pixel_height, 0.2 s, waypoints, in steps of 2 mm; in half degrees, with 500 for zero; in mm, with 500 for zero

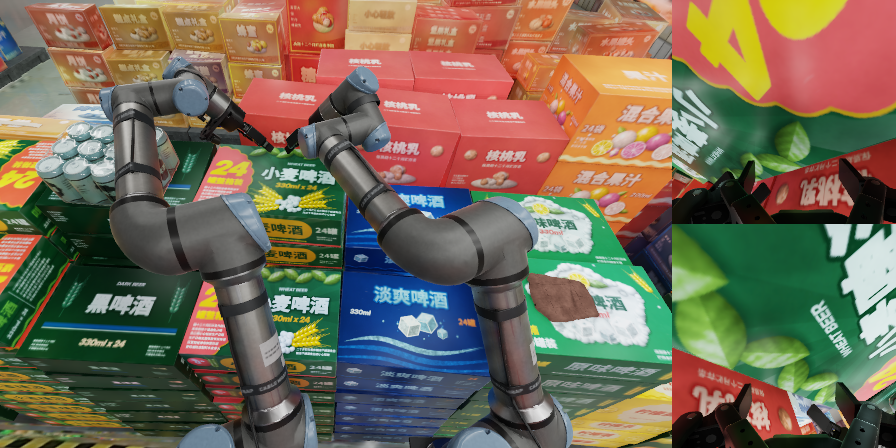R -106 611 863, -60 78 18, -61 -31 -72, 85. L -199 613 874, 62 78 10, -52 31 80, 85. Camera 1857, 2 74 67, 100 -2 0

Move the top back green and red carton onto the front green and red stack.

R297150620500500500499 L267148621500500500501
